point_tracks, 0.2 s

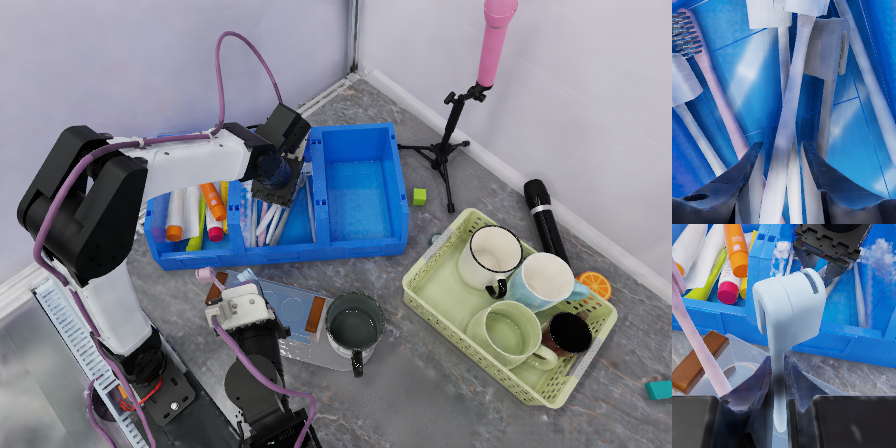R -127 96 658, -24 -82 53, 97 -24 6, 7. L -114 -50 861, 5 6 100, 95 30 -7, 22. Camera 767, 0 -46 -89
0: (264.4, 364.4, 0.595)
1: (244.3, 289.1, 0.658)
2: (261.2, 284.7, 0.659)
10: (265.9, 190.3, 0.742)
11: (288.8, 201.9, 0.860)
12: (269.1, 195.7, 0.863)

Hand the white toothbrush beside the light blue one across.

0: (263.0, 365.1, 0.593)
1: (244.3, 288.9, 0.655)
2: (257.1, 285.5, 0.657)
10: (265.9, 190.2, 0.742)
11: (289.0, 201.9, 0.860)
12: (268.9, 195.6, 0.863)
